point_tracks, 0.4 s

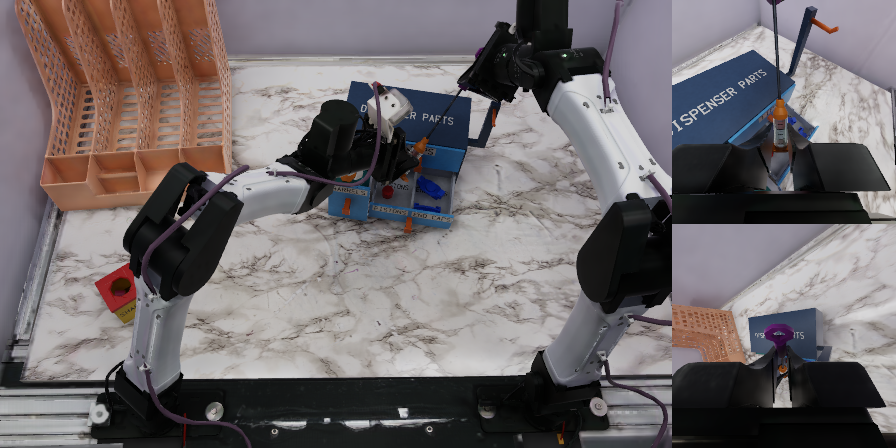R 223 -240 917, -19 -34 92, 85 42 33, 14. L 128 -120 973, 86 -27 43, 49 65 -58, 21. Camera 917, 1 -50 -87
0: (505.7, 86.6, 0.806)
1: (463.1, 73.3, 0.911)
2: (479.1, 83.8, 0.923)
10: (351.0, 171.3, 0.921)
11: (415.9, 162.2, 0.961)
12: (402.6, 148.8, 0.984)

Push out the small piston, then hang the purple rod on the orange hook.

0: (504.1, 90.7, 0.807)
1: (465.4, 78.3, 0.914)
2: (474.6, 84.5, 0.921)
10: (350.5, 170.6, 0.920)
11: (412.3, 158.1, 0.965)
12: (405.7, 151.4, 0.977)
